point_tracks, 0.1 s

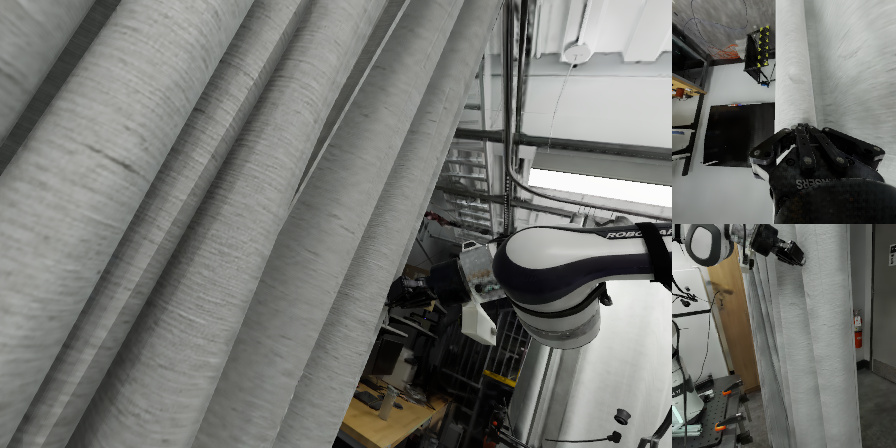R 83 150 623, -83 36 42, -55 -40 -73, 4. Camera 474, 41 -89 20
0: (440.2, 285.3, 0.572)
1: (382.1, 304.3, 0.631)
2: (376.5, 301.4, 0.614)

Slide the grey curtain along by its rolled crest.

0: (438.2, 280.4, 0.535)
1: (376.5, 300.8, 0.594)
2: (371.2, 297.9, 0.580)
